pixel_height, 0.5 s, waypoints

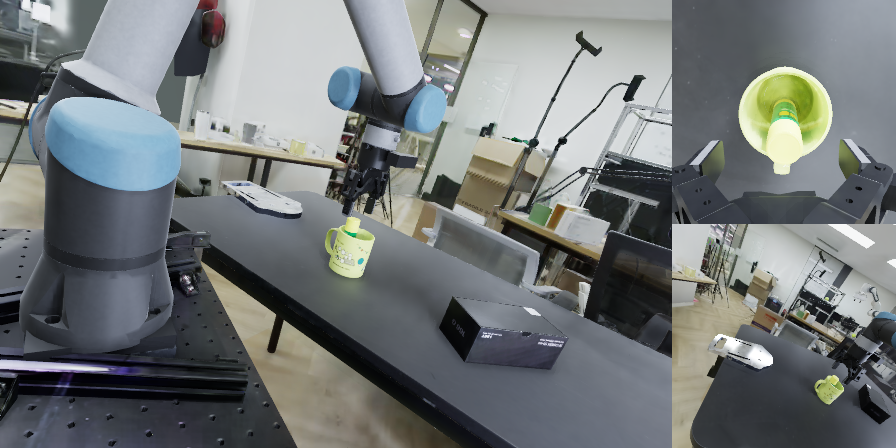R 117 227 838, 0 100 0, -61 0 -79, 85. Camera 349, 9 30 95, 96 -27 0

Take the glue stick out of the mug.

R354221099500500500486
